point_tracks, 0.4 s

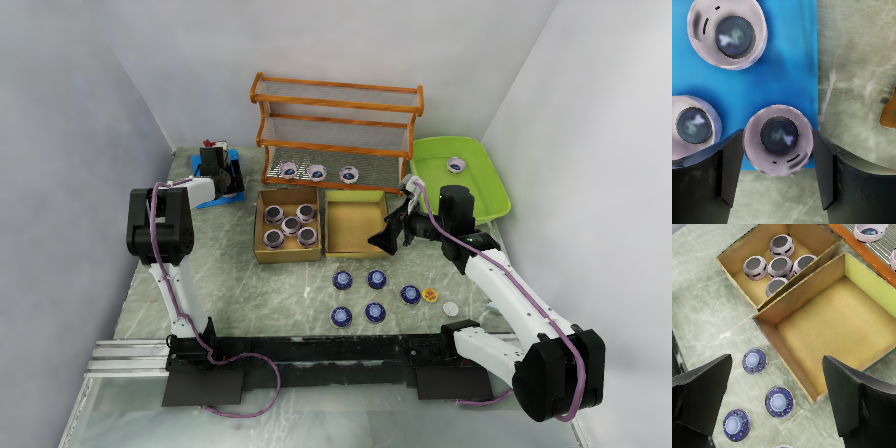R 113 10 771, -83 -20 52, 53 -57 63, 87. L -362 -128 1026, -18 -27 95, 98 -17 13, 64. Camera 854, 2 -53 -85
0: (427.7, 238.3, 0.709)
1: (371.1, 240.5, 0.737)
2: (389.7, 216.1, 0.805)
10: (222.2, 192.1, 0.913)
11: (241.2, 184.0, 1.032)
12: (215.5, 187.9, 1.021)

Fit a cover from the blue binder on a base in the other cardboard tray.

0: (401.0, 236.0, 0.726)
1: (349.5, 219.3, 0.704)
2: (366.0, 202.1, 0.790)
10: (219.2, 176.0, 0.816)
11: (246.5, 171.8, 0.930)
12: (225.5, 179.1, 0.937)
